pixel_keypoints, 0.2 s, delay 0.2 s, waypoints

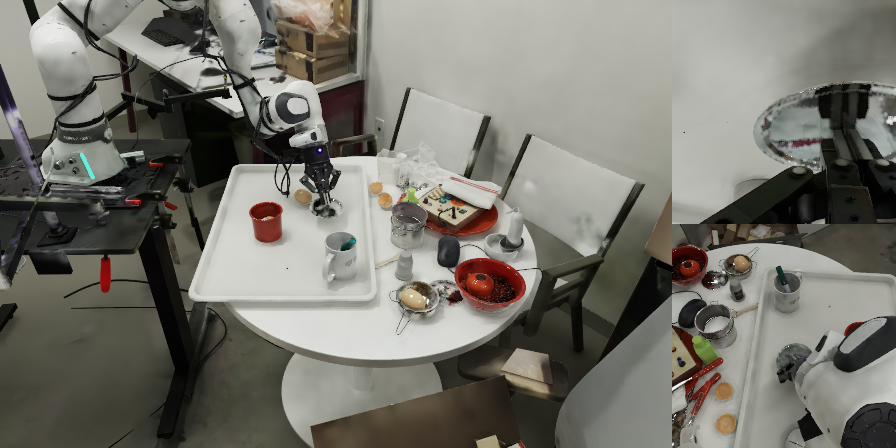R -28 -62 1383, 21 98 6, 91 -22 36, 3. Camera 828, 0 -81 -59

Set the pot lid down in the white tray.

R486420513494481511498479509
